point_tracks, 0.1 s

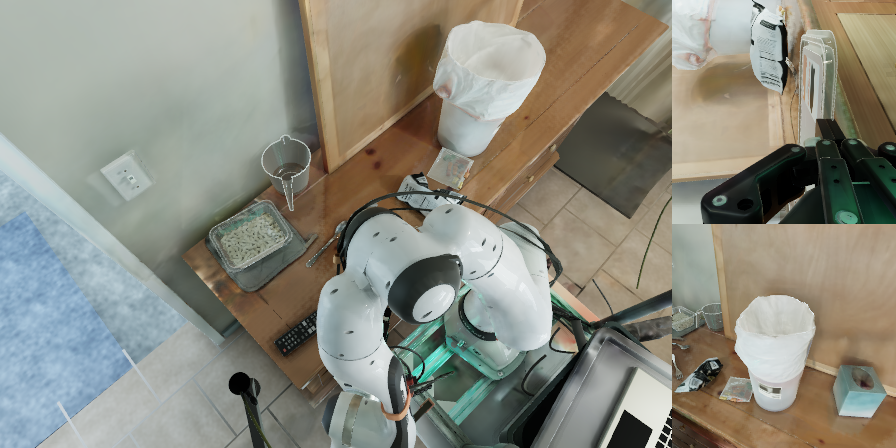R 127 223 1072, 32 -81 49, 0 52 85, 2. Camera 1073, -2 -45 -89
0: (373.5, 360.0, 1.013)
1: (387.3, 312.0, 1.063)
2: (386.4, 315.0, 1.081)

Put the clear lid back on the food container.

0: (369.6, 348.0, 0.945)
1: (380.5, 297.6, 1.004)
2: (379.7, 301.3, 1.020)
